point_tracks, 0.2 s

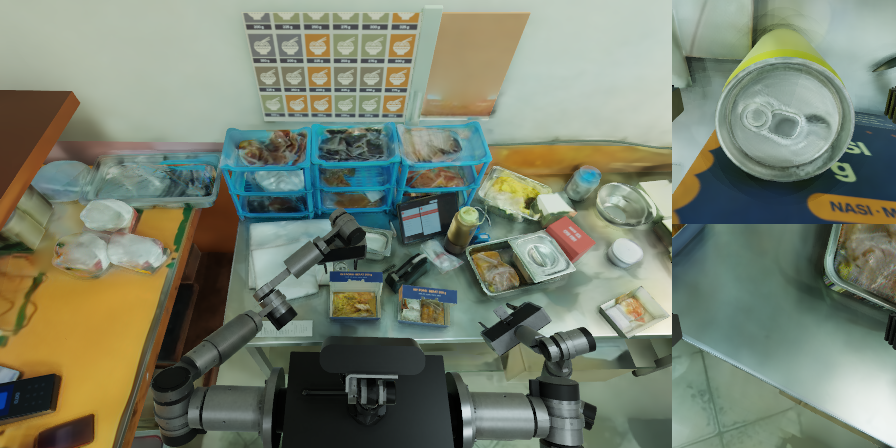R 476 273 1150, 3 -1 100, 82 -57 -3, 92. L 16 152 1299, 3 56 83, 99 -13 5, 92. Camera 1284, -1 -56 -83
0: (512.4, 326.4, 1.030)
1: (479.8, 326.0, 1.151)
2: (511.0, 304.7, 1.148)
10: (340.0, 251.2, 1.200)
11: (357.2, 266.8, 1.302)
12: (324.3, 271.2, 1.297)

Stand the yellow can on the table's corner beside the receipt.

0: (512.2, 325.6, 1.029)
1: (479.6, 325.3, 1.151)
2: (510.8, 304.1, 1.147)
10: (340.2, 251.6, 1.203)
11: (357.2, 267.2, 1.305)
12: (324.4, 271.6, 1.299)
